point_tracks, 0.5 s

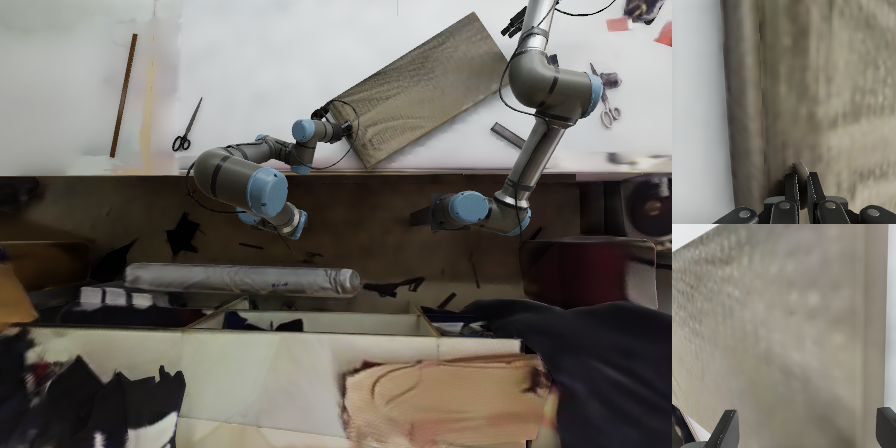R 667 -742 1142, -54 36 76, 69 -32 65, 87. L 57 -389 1231, 57 -25 79, 66 -43 -61, 10. Camera 1283, -8 -4 -100
0: (537.7, 7.5, 1.051)
1: (500.8, 34.5, 1.108)
2: (509.3, 37.1, 1.177)
10: (333.3, 132.4, 1.137)
11: (351.9, 130.2, 1.222)
12: (347.1, 134.5, 1.240)

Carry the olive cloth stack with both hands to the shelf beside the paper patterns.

0: (536.0, 6.8, 1.053)
1: (499.4, 33.7, 1.107)
2: (507.5, 36.6, 1.178)
10: (332.4, 131.8, 1.137)
11: (350.3, 130.4, 1.225)
12: (347.0, 133.4, 1.237)
